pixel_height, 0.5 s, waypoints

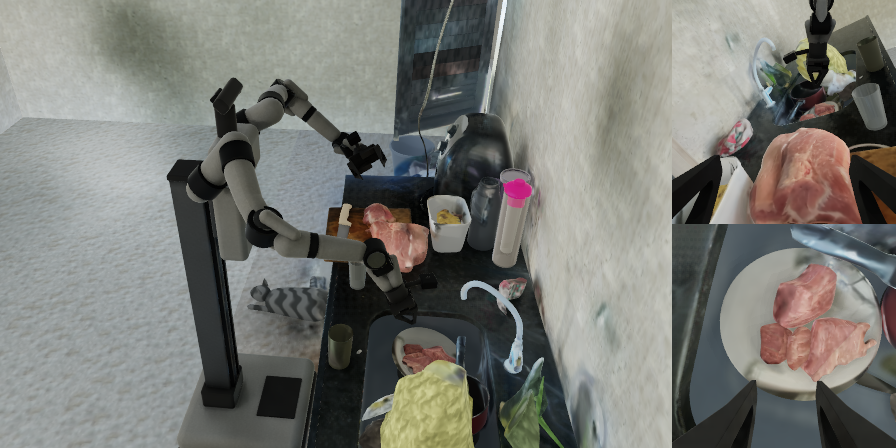R 204 1124 1196, 43 90 7, 16 0 -99, 38. L 119 962 1720, 24 2 -97, -86 46 -20, 79. Camera 1339, 0 56 83, 100 0 0

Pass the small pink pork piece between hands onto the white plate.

R410316215500500501501 L372170377500500500501
